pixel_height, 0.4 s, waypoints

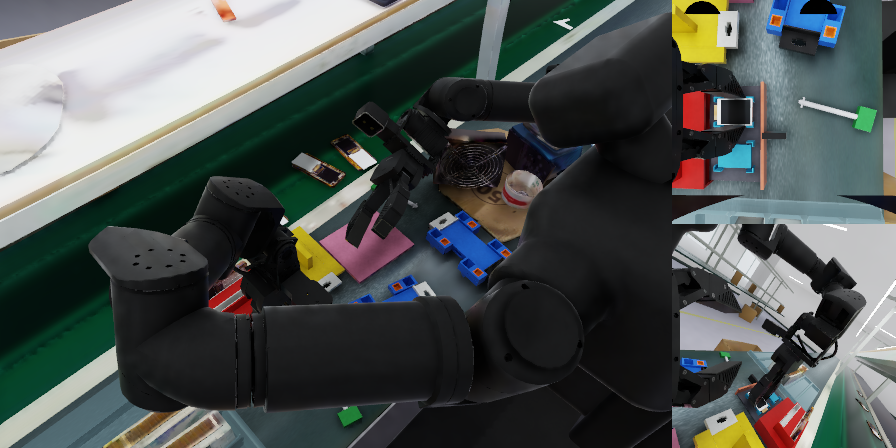R 50 684 542, -42 14 -89, -51 78 36, 75. L -102 842 460, -1 100 1, -74 0 -68, 42. Camera 862, 0 77 64, 100 0 0

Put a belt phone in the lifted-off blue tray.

R365238178500500500501 L277323039500500500510
